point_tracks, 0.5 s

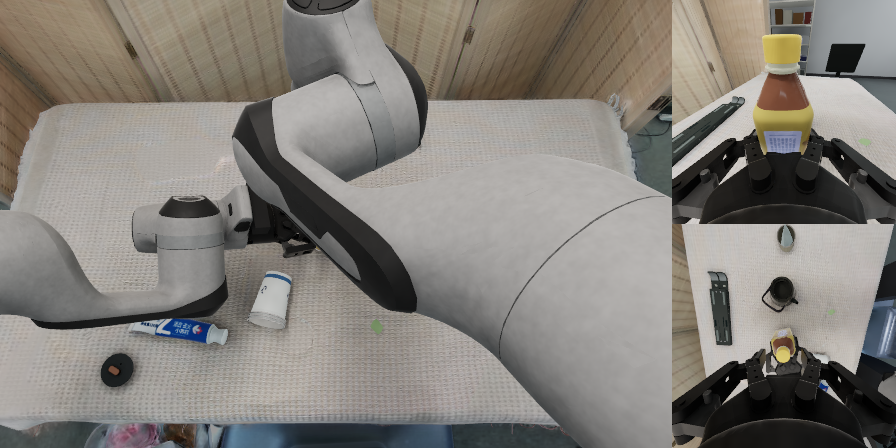R -3 -75 671, 2 39 92, 5 92 -39, 56. L -24 -8 825, 91 -5 41, 23 90 -38, 60. Camera 855, -2 -39 -92
0: (331.7, 131.6, 0.560)
1: (332.8, 155.5, 0.685)
2: (335.0, 198.1, 0.656)
10: (262.8, 223.0, 0.776)
11: (327.9, 238.4, 0.810)
12: (319.1, 201.7, 0.840)

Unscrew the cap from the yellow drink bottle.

0: (315.5, 134.8, 0.568)
1: (319.6, 157.8, 0.693)
2: (321.2, 199.9, 0.663)
10: (262.9, 224.0, 0.775)
11: (325.8, 230.2, 0.817)
12: (321.4, 211.8, 0.832)
